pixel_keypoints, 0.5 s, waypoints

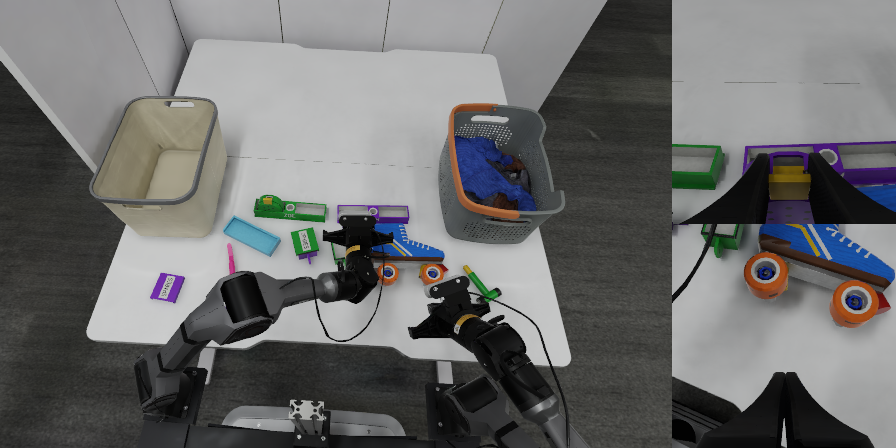R 204 179 810, -21 -6 98, 95 -27 19, 0. L 53 -14 965, 2 -60 80, 100 4 0, 21. Camera 973, 2 -51 -86

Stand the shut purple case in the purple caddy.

R626653499592629499601624499 L525535502528487500516487500
